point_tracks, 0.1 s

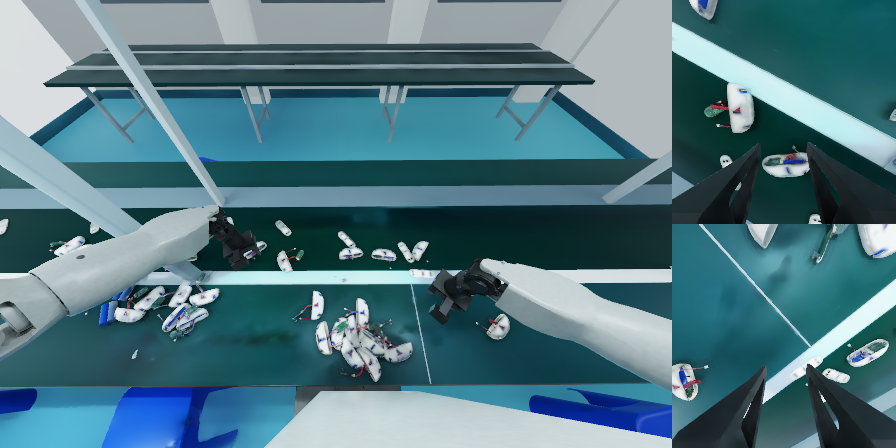R 318 226 668, -11 52 85, -73 -62 29, 46. L -306 120 774, 24 63 74, -88 46 -10, 55. Base. Head 0 54. Camera 791, 0 -58 -81
0: (460.4, 285.7, 0.566)
1: (446.8, 304.0, 0.658)
2: (428.3, 288.8, 0.677)
10: (231.7, 237.9, 0.686)
11: (242.2, 262.0, 0.770)
12: (261.1, 252.2, 0.778)
base: (0.000, 0.000, 0.000)
head: (0.000, 0.949)

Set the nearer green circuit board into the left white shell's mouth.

0: (451.1, 283.5, 0.575)
1: (438.5, 301.2, 0.667)
2: (423.3, 289.1, 0.684)
10: (231.7, 237.9, 0.686)
11: (242.0, 262.1, 0.770)
12: (261.3, 252.1, 0.778)
head: (0.000, 0.951)
